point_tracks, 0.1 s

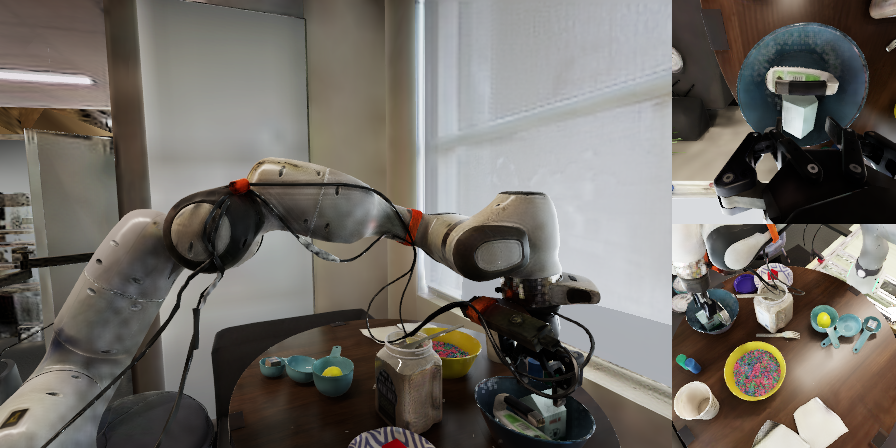R 352 287 565, 17 98 13, -35 -6 94, 65. Camera 416, -2 -100 -7
0: (533.5, 324.9, 0.549)
1: (564.3, 404.3, 0.525)
2: (518.4, 377.7, 0.604)

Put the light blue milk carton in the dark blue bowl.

0: (533.9, 291.4, 0.546)
1: (563.9, 370.1, 0.521)
2: (518.2, 348.1, 0.600)
